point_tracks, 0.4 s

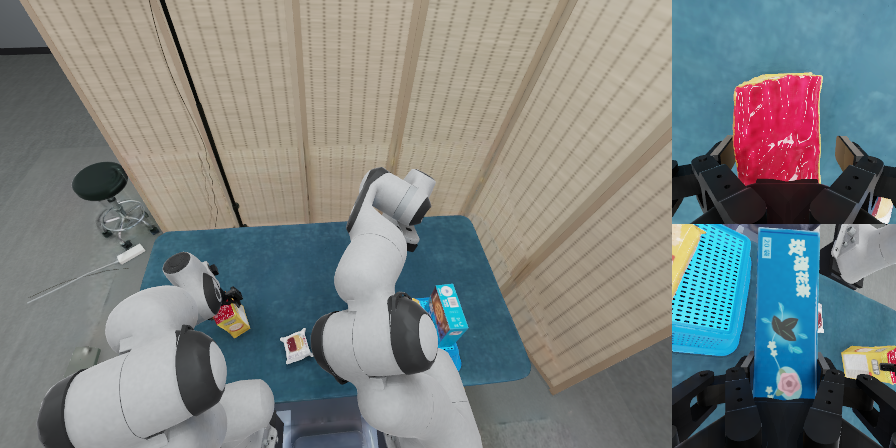R 96 137 1006, -44 82 37, -82 -20 -54, 47. L -365 286 1077, 9 58 81, 89 -41 19, 85. Camera 1154, 1 -63 -78
0: (386.4, 237.0, 0.962)
1: (375.4, 269.8, 1.024)
2: (358.6, 267.2, 0.988)
10: (210.3, 296.1, 0.980)
11: (240.1, 303.6, 1.087)
12: (209.6, 318.1, 1.067)

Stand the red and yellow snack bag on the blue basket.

0: (445.0, 223.3, 0.879)
1: (418.8, 256.4, 0.938)
2: (416.0, 259.2, 0.875)
10: (210.4, 295.2, 0.991)
11: (233.8, 306.1, 1.093)
12: (215.9, 314.2, 1.082)
